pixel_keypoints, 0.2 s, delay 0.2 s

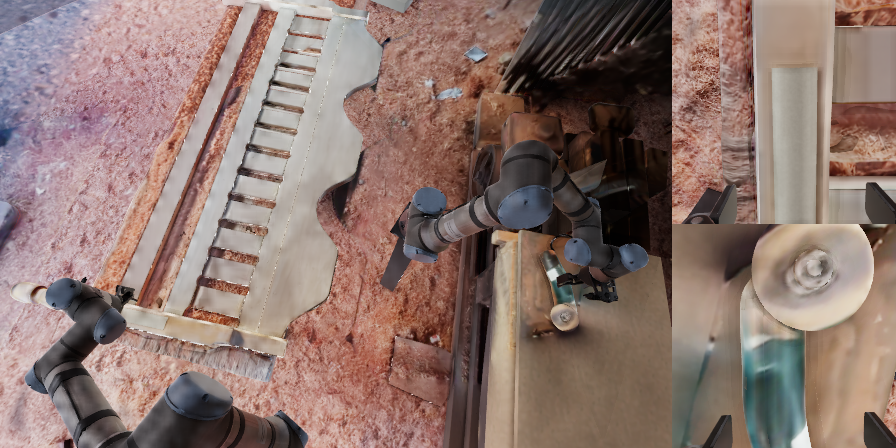R 853 225 1320, -1 43 90, -100 -4 1, 88. L -664 291 1164, 0 40 92, 20 -90 39, 87. Camera 1407, 0 -43 -90

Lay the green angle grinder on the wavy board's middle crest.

R753574504746590504720589503 L273624500303608502287662498
